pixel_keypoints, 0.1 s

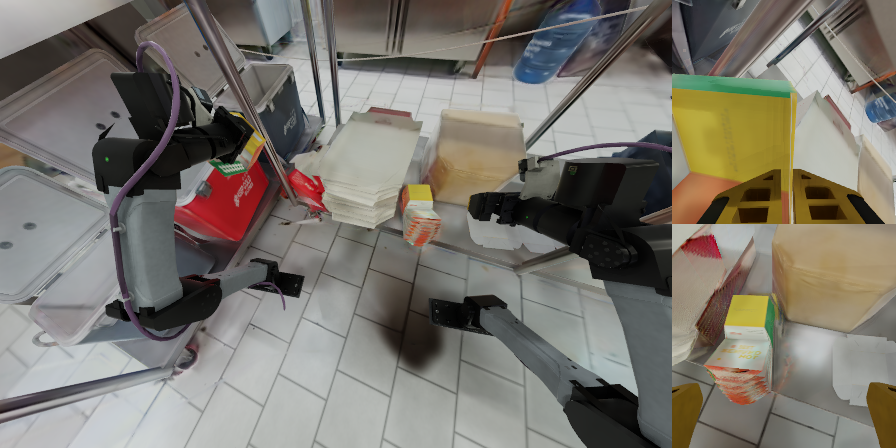R 384 -57 444, 10 -37 92, 99 -1 -11, 92. L -212 -221 449, 26 -56 79, 68 -48 -56, 2. Camera 716, -10 -47 -88

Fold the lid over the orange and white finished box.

R710493493634468494688465497 L368373534400365560397372543
